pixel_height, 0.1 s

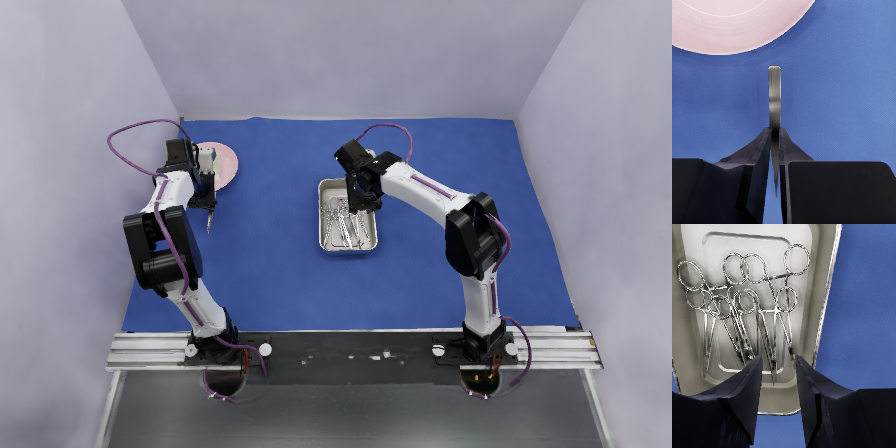R 83 867 536, -5 92 39, 99 0 12, 32. L -339 885 556, 0 89 46, 100 -2 2, 9. Camera 952, 1 87 49, 100 -2 0

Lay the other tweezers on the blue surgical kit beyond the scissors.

R358209081500498500483 L211207058500500500491
